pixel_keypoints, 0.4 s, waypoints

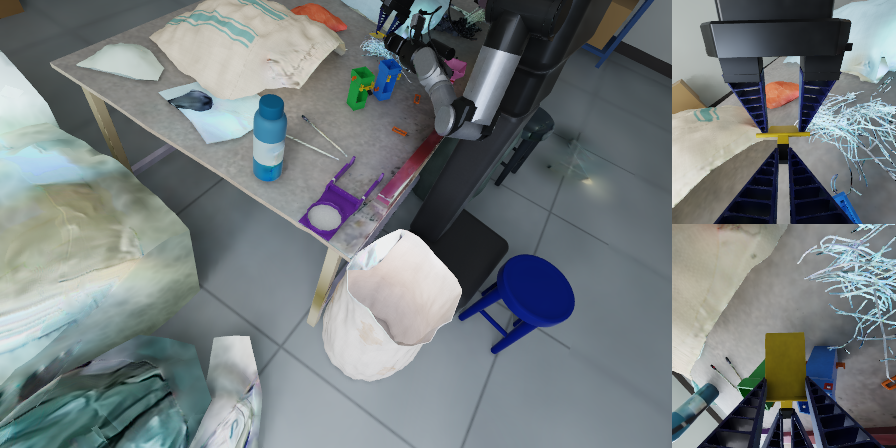R 165 -682 1335, -50 65 57, 80 10 59, 39. L 180 -649 1308, -37 -67 65, 81 11 57, 11. Camera 868, 17 -56 -81

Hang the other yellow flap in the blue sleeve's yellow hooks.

R566166499539210496553222502 L567243500553227498549223503
